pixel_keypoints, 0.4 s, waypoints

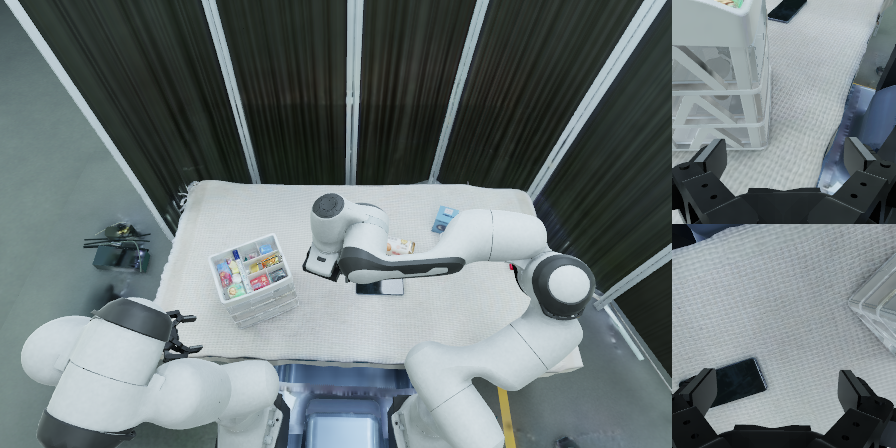R -9 143 1099, 2 56 83, -93 -30 22, 85. L -401 314 1107, 77 6 63, 39 75 -54, 85. Camera 1243, -2 -56 -83

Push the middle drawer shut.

R496543500513582501481566499 L317670500365689499358636503
